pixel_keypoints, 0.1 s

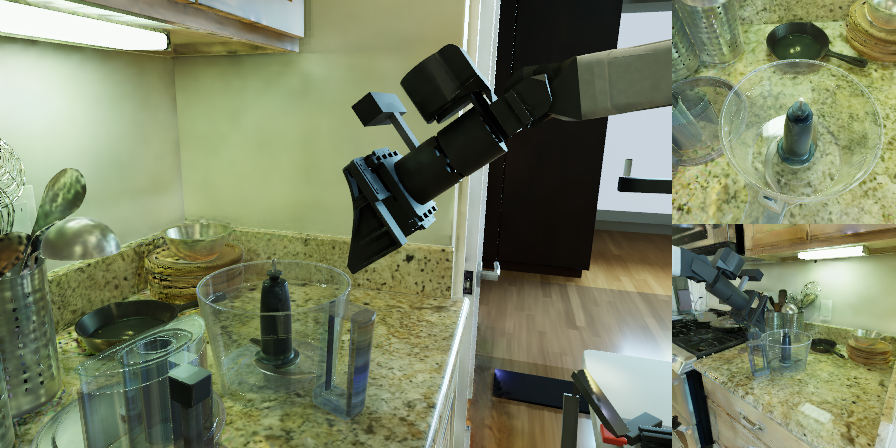R 40 37 591, -74 51 44, 40 -20 90, 74. Camera 378, 0 -97 -24

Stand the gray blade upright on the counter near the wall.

R580480548483563553515533545
